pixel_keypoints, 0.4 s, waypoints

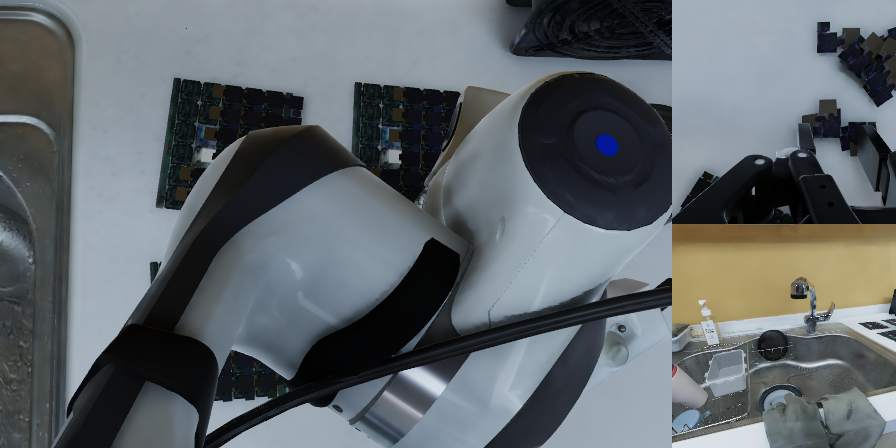R 60 54 691, -13 24 96, -86 46 -23, 32. Camera 699, 12 -23 -97

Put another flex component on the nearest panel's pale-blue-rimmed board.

R619565515609584512552634513
